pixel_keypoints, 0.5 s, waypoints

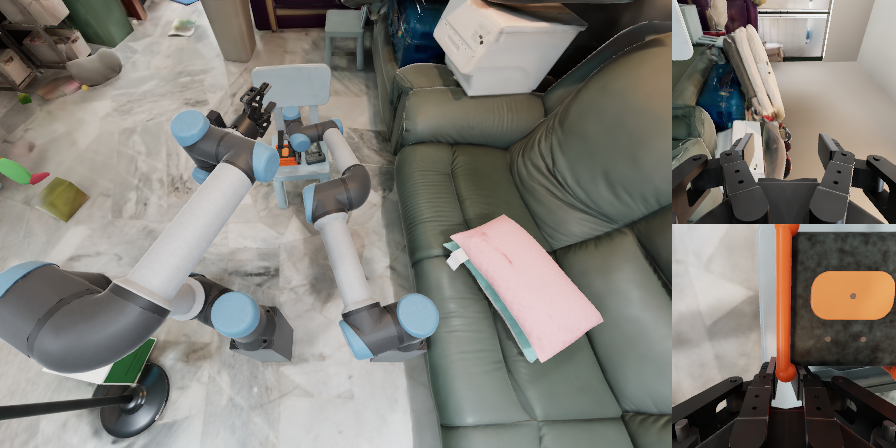R -183 -316 1470, 0 49 87, -6 -87 49, 13. L -185 -348 813, 43 -84 34, -2 -39 -92, 58. Camera 1494, 0 -49 -87

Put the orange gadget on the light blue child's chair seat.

R459381504462409506462404501 L410359500430292495436329505
